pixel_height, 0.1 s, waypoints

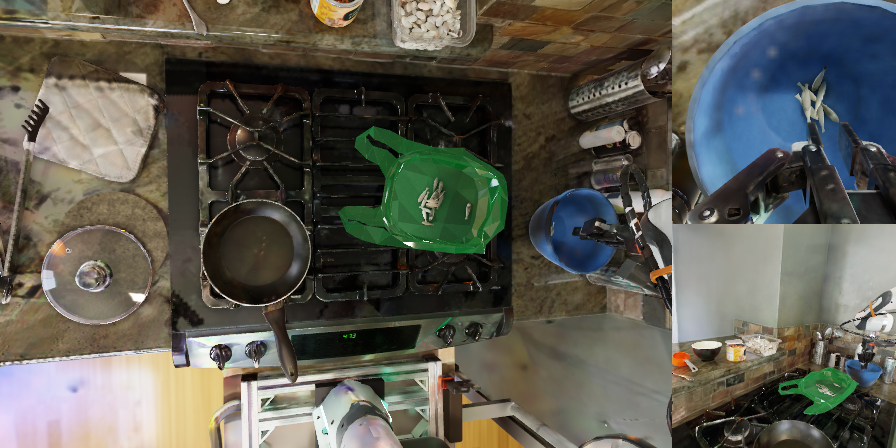R 716 669 -32, -2 100 1, -92 -2 38, 20. Camera 770, 21 98 -1, 98 -21 0

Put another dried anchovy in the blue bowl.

R596230161498501498501
